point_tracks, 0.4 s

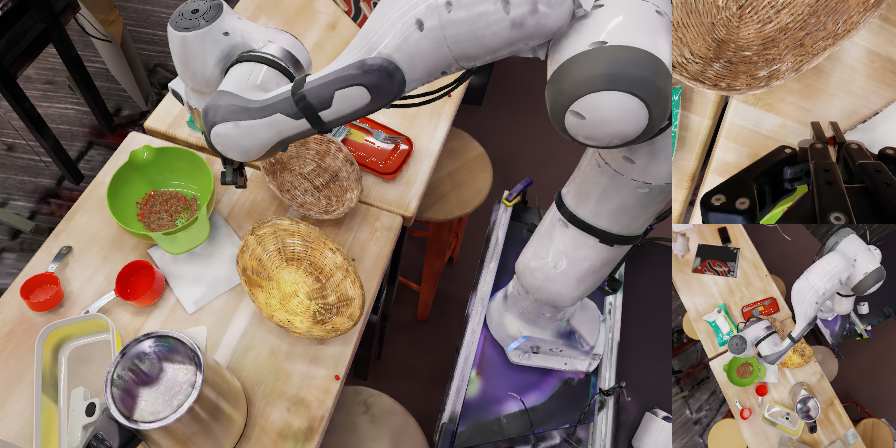R -168 -78 938, 1 52 86, 0 86 -52, 8. Camera 848, -1 -52 -86
0: (228.0, 134.9, 0.836)
1: (241.2, 173.4, 0.946)
2: (239.8, 186.5, 0.931)

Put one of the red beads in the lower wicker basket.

0: (228.3, 134.8, 0.837)
1: (241.4, 175.2, 0.945)
2: (240.3, 184.4, 0.935)
